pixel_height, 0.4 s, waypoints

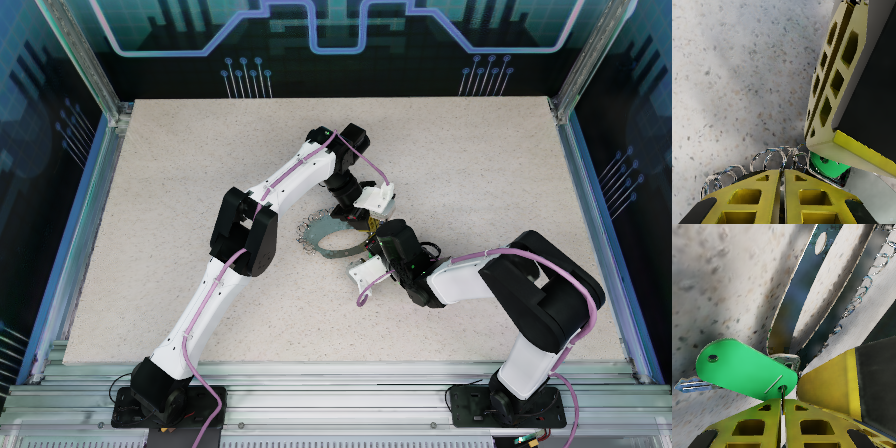R 87 913 496, -25 63 74, -59 -70 40, 3. L 73 917 529, 52 79 -33, -50 -3 -87, 4. Camera 953, -1 86 50, 100 1 0

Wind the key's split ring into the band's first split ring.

R377239043499496503497 L372233024494501501497
